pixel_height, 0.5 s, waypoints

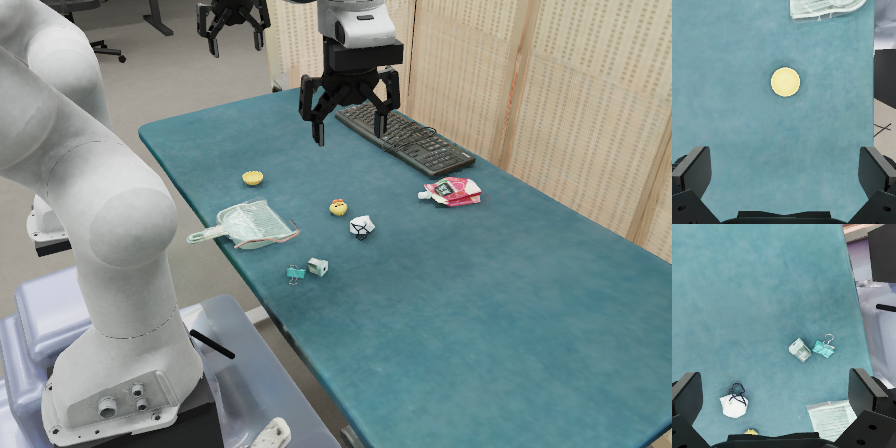R 21 370 757, 1 100 -1, -96 0 -29, 85. L -205 365 1147, 2 100 -2, -89 1 -46, 85. Camera 677, 0 57 82, 100 0 0

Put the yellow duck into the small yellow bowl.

R348135308501500500501 L298118199502513501500
